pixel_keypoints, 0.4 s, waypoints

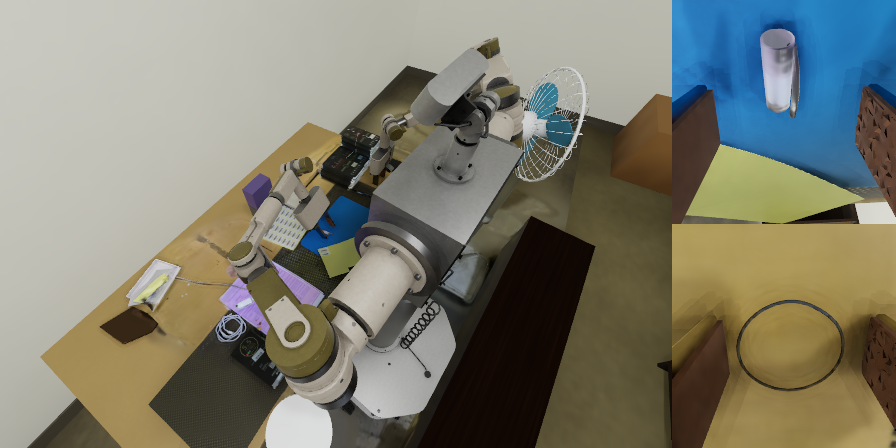R 197 -210 1307, 1 59 81, -56 67 -49, 55. L -33 23 1121, 44 66 61, 48 -74 47, 56. Camera 951, 0 -59 -81

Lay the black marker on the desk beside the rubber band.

R542402466542427466536439471 L468477436487498450475524444
